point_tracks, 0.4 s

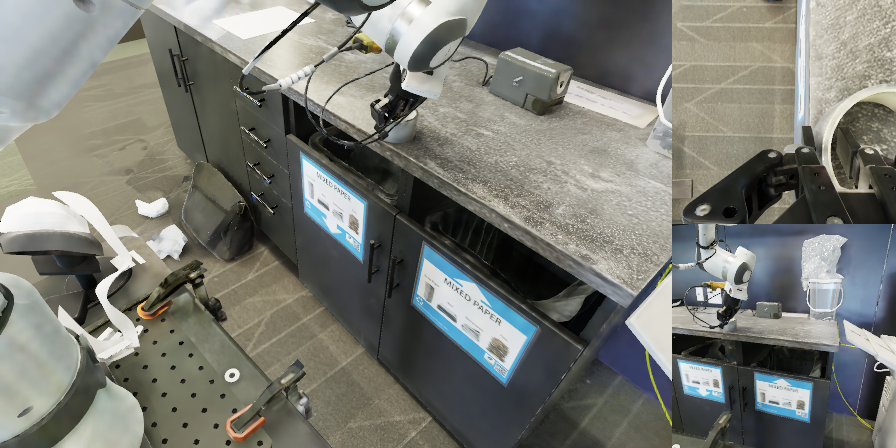R 101 -206 887, -27 45 85, 77 -43 47, 24. Camera 480, 0 -74 -68
0: (408.4, 83.4, 0.785)
1: (376.9, 128.7, 0.877)
2: (392.1, 122.0, 0.898)

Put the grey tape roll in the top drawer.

0: (407.0, 86.7, 0.790)
1: (375.8, 131.5, 0.882)
2: (391.0, 124.8, 0.903)
